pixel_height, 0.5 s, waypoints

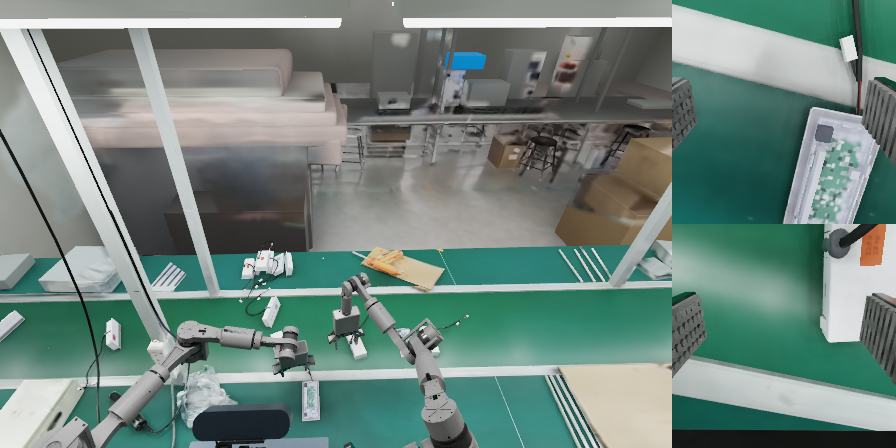R 40 1165 833, 1 100 2, 97 -1 26, 74. L -154 1156 713, -6 98 21, 96 0 27, 78. Camera 1229, 0 57 82, 100 0 0

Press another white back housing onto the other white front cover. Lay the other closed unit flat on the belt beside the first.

R353328068496493499501 L308403065499521500502
